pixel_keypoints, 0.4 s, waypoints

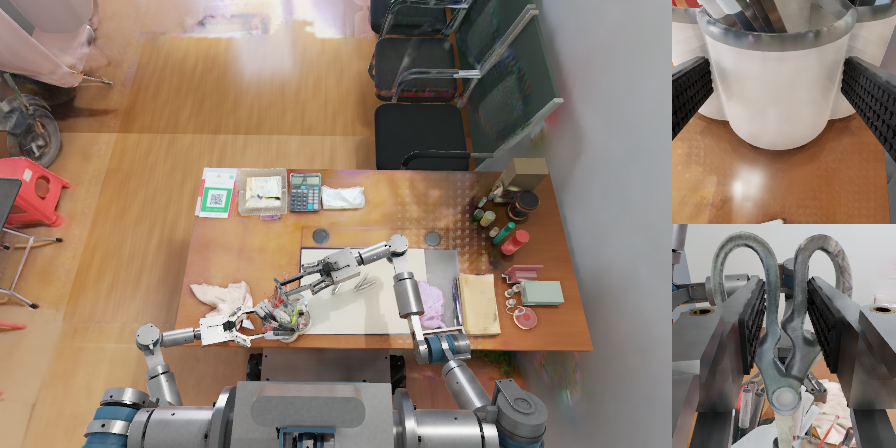R -143 183 1115, -92 35 -17, -39 -83 40, 25. L -220 318 1298, 91 -8 41, 26 88 -40, 73. Camera 1365, 0 -41 -91

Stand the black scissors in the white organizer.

R484578505446606510444597501 L397654501436661503432628497
